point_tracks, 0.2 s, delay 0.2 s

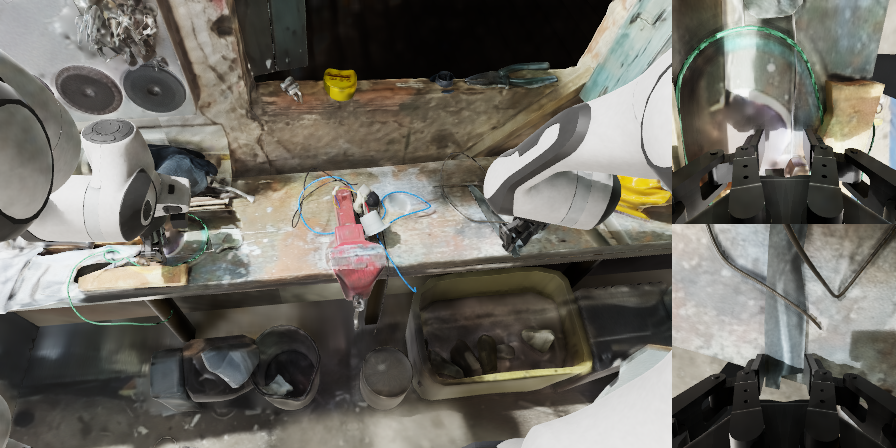R 381 35 905, 0 58 81, 91 -33 24, 35. L -363 49 889, -11 56 82, 16 82 -55, 35. Camera 799, 0 -55 -84
0: (539.3, 205.7, 0.807)
1: (506.5, 245.2, 0.898)
2: (527.8, 236.4, 0.911)
10: (145.5, 213.9, 0.791)
11: (159.5, 259.4, 0.874)
12: (161.2, 236.6, 0.904)

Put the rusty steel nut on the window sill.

0: (551.9, 217.1, 0.780)
1: (523.8, 252.6, 0.877)
2: (531.9, 249.1, 0.881)
10: (142.9, 216.3, 0.785)
11: (157.1, 261.6, 0.869)
12: (159.0, 238.6, 0.898)
